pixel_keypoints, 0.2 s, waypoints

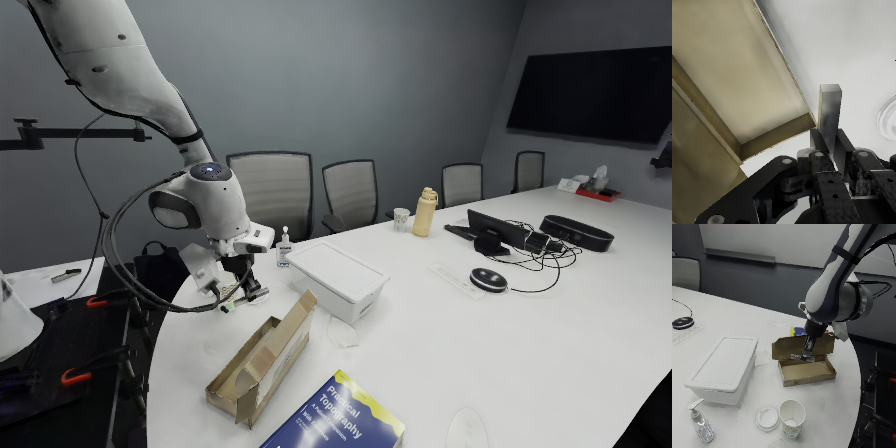R -220 181 690, 2 81 58, -65 -43 62, 12. Camera 648, 6 -90 -42

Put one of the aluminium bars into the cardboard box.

R422594558436649536432643527
